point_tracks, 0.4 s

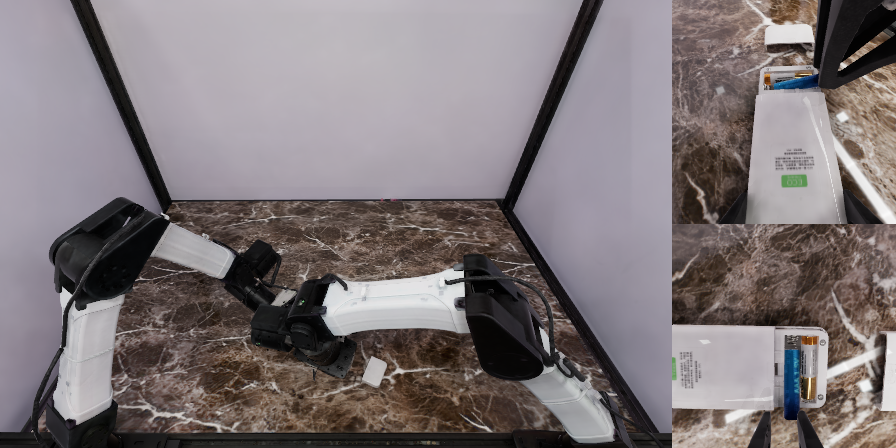R -8 269 670, 14 52 85, 91 28 -32, 15. L -77 241 735, 76 65 7, -44 59 -68, 54. Camera 678, 0 -76 -65
0: (321.6, 345.5, 0.569)
1: (324.1, 354.5, 0.676)
2: (339.7, 361.5, 0.665)
10: (258.8, 298.9, 0.726)
11: (292.1, 347.7, 0.709)
12: (309.3, 320.4, 0.760)

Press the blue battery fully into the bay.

0: (322.7, 345.4, 0.566)
1: (326.2, 353.3, 0.674)
2: (341.6, 360.5, 0.662)
10: (258.8, 299.0, 0.726)
11: (293.6, 345.3, 0.713)
12: (308.0, 322.5, 0.756)
